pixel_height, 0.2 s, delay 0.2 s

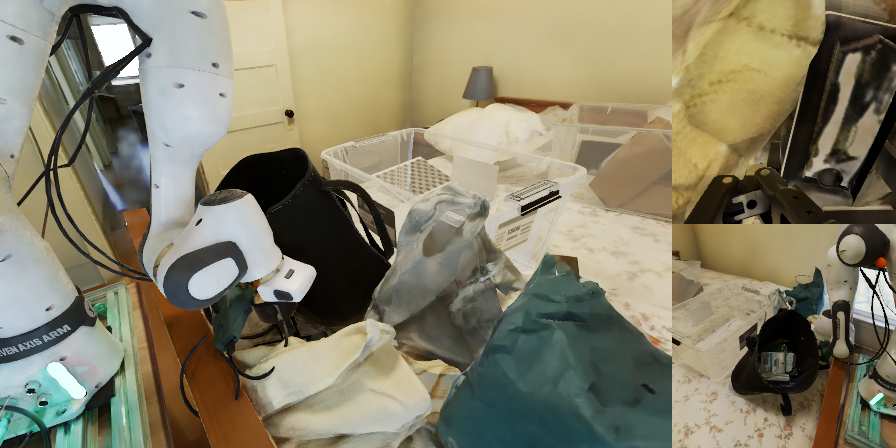R -96 534 455, 22 97 2, -37 6 93, 69. Camera 544, -2 49 87, 100 5 0

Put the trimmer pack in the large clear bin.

R299349012501500500442
